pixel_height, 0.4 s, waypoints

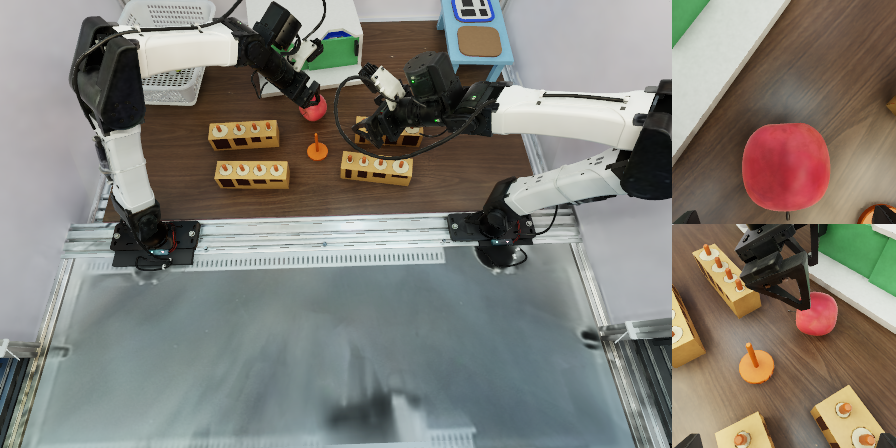R 70 573 501, -68 59 44, 55 1 83, 88. L -86 640 638, 39 86 34, 70 -3 -71, 88. Camera 746, 0 92 39, 100 0 0

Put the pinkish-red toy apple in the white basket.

R373119171499499498501 L305092102499498506501
